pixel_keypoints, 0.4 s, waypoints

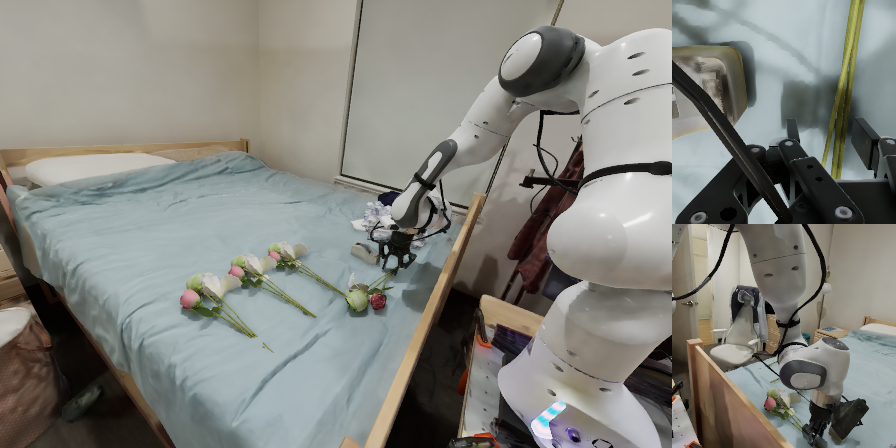R 202 167 920, -21 89 40, 83 38 -41, 45. Camera 537, 10 -90 -42

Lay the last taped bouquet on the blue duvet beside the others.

R568498458548536463567550457
